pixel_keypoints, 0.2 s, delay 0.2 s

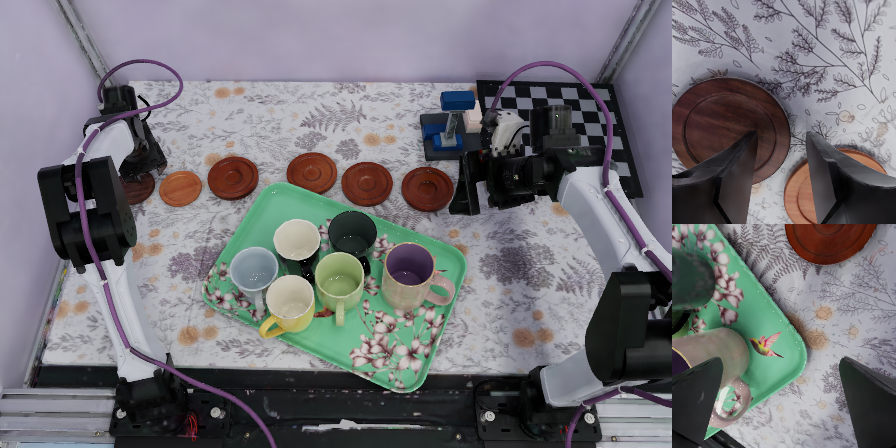R 241 -40 937, -48 1 88, 86 -18 47, 89. L -406 -112 1148, -23 7 97, 87 -43 24, 35. Camera 948, -2 -51 -86

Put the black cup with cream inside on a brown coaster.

R690461500613473500658459500 L304403488325411490297428489
